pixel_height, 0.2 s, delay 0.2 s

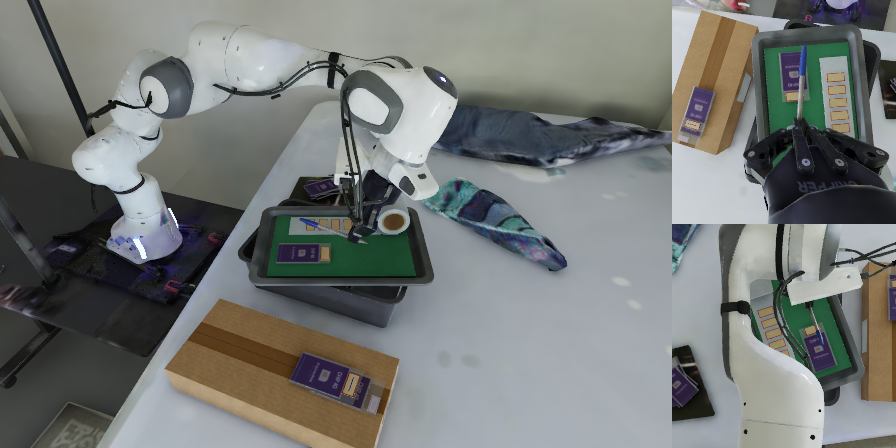R 40 532 608, -37 93 1, 8 2 100, 7. Camera 714, 0 64 77, 100 0 0

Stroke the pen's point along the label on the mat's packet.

R384237182499500465493
